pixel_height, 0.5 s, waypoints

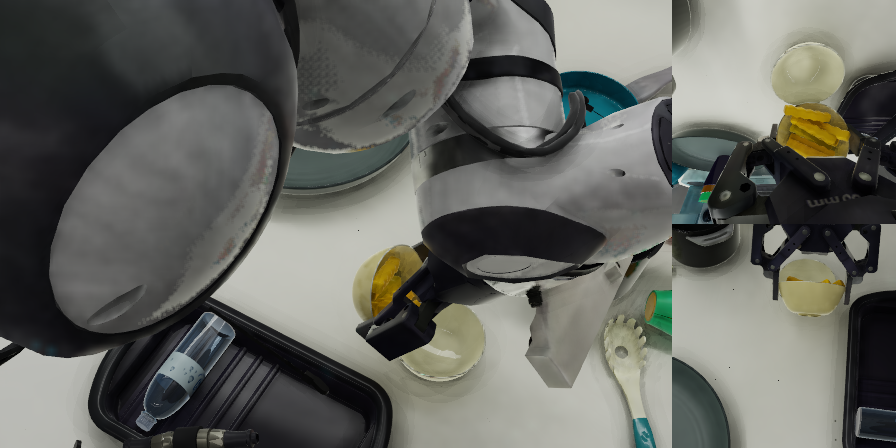R 45 759 471, -47 85 24, -48 -2 -88, 83. Camera 833, 0 81 59, 100 0 0

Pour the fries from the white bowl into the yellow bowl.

R396288081528499548490
